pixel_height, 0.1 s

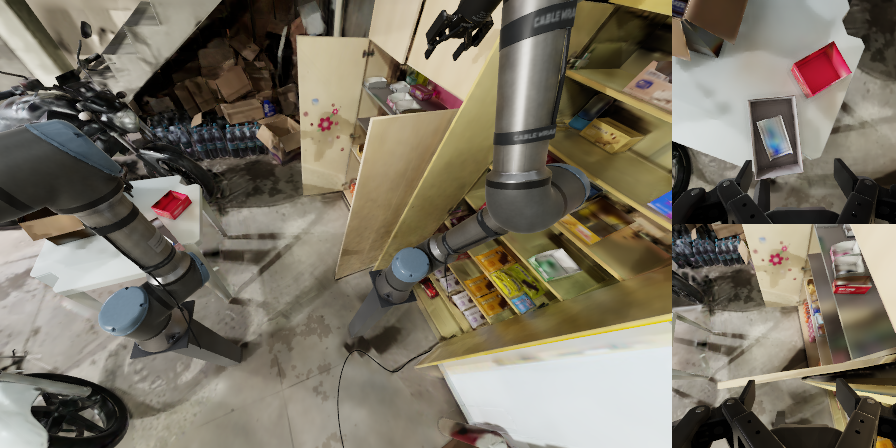R 309 171 737, -10 89 44, 97 0 23, 88. L -819 756 621, -3 98 18, 72 -11 69, 88. Camera 1078, 8 79 61, 99 -11 0

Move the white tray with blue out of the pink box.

L136219204489481496500
